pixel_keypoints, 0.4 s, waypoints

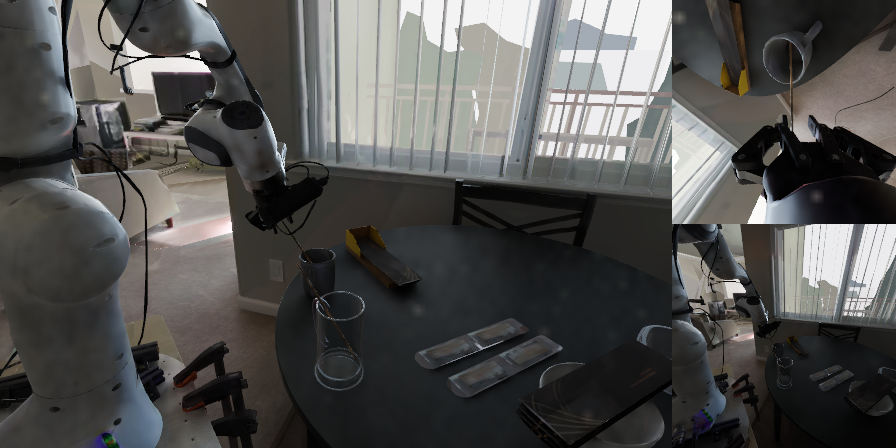R -133 0 950, 9 55 83, -78 56 -28, 42. Camera 562, 1 -92 -39

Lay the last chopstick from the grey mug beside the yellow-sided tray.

R440460512459494510441513512
